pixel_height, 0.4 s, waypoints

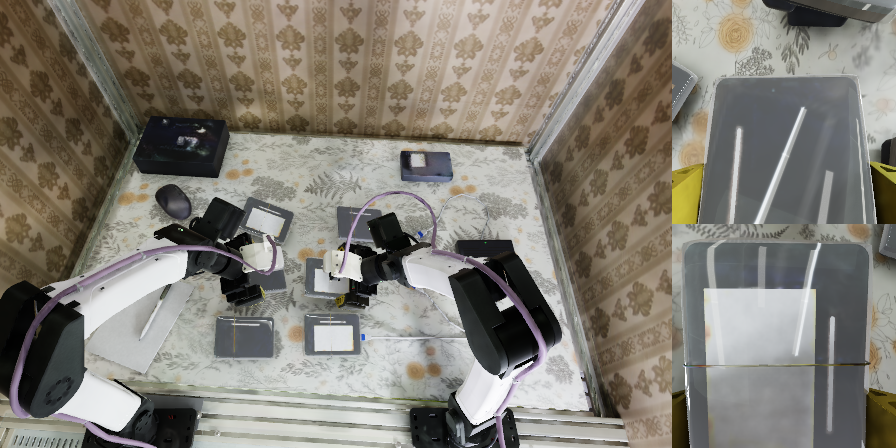R 20 843 381, -66 74 12, 0 -16 99, 83. L -160 797 372, 36 91 20, 24 12 -96, 83. Camera 884, 1 85 53, 100 -1 0

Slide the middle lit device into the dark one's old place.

R350280037500506492459 L262276059504498500459
